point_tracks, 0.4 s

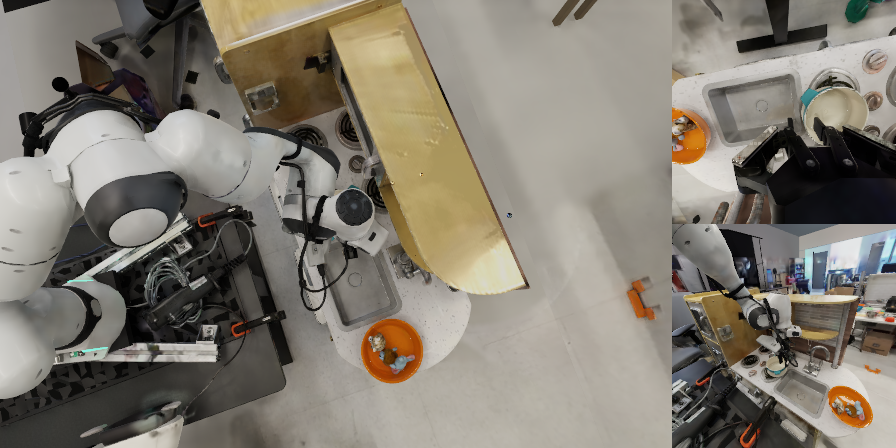R 22 31 1195, -3 18 98, -20 -97 17, 38. Camera 1370, 0 -17 -99
0: (347.4, 228.2, 1.078)
1: (347.0, 247.4, 1.191)
2: (342.5, 225.2, 1.200)

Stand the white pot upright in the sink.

0: (347.6, 224.2, 1.077)
1: (348.6, 243.3, 1.190)
2: (344.1, 221.0, 1.200)
